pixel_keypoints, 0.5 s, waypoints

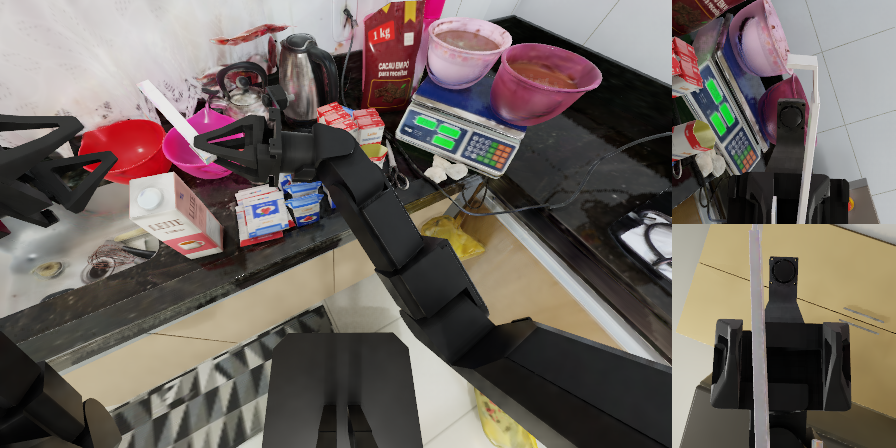R -165 -98 289, -95 2 -30, -28 26 92, 18. L -277 -88 251, 67 -61 42, 29 -30 -91, 56. Base. Camera 503, 0 -50 -87

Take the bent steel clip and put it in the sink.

R454393495356375508360390451 L119474495222341487274410504 B500500501
